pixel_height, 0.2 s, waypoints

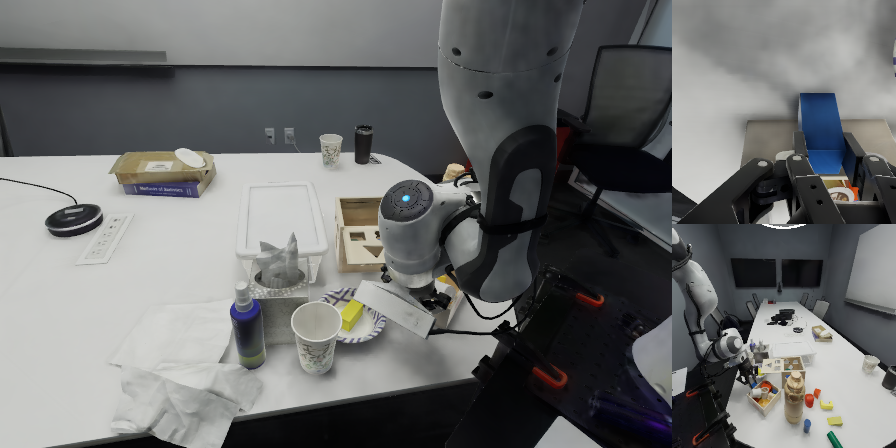R 186 546 524, 25 91 32, -80 0 60, 30. Camera 605, 2 56 83, 100 -4 0

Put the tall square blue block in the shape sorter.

R419302077500500500470
